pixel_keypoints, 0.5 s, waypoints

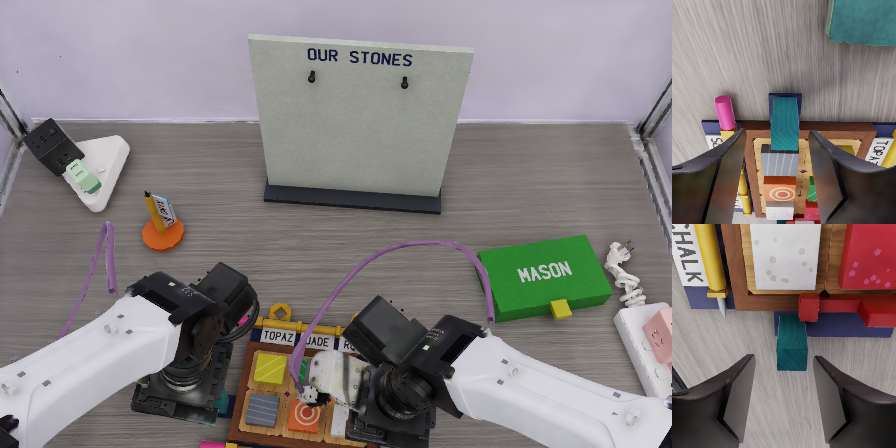R 83 258 795, -25 52 82, 13 -82 56, 47. L -167 228 808, -23 52 83, 12 -83 55, 49. Camera 861, 1 -54 -84

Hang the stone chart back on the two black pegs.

R592759524553835522558754522 L384720525384726521373796526
